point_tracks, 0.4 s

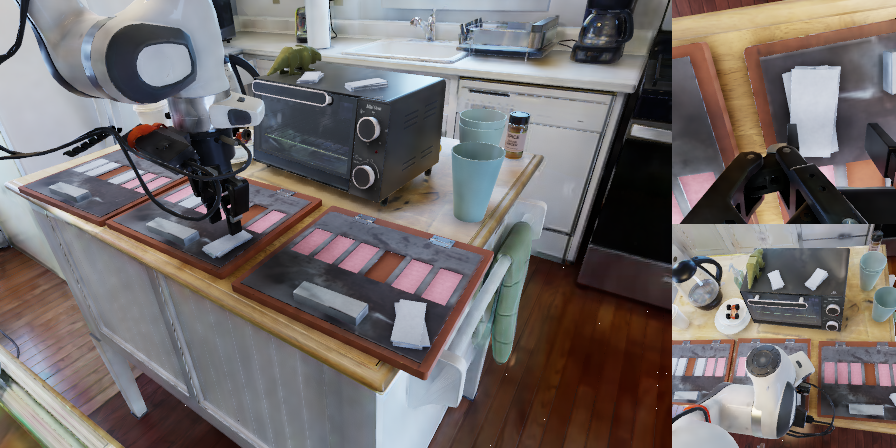R -185 -2 702, 4 85 52, -73 -33 60, 53. Camera 410, -3 -85 -52
0: (210.9, 155.1, 0.639)
1: (237.7, 230.3, 0.680)
2: (212.3, 215.6, 0.723)

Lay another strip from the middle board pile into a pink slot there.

0: (212.2, 167.0, 0.634)
1: (239.4, 241.7, 0.676)
2: (213.5, 226.5, 0.719)
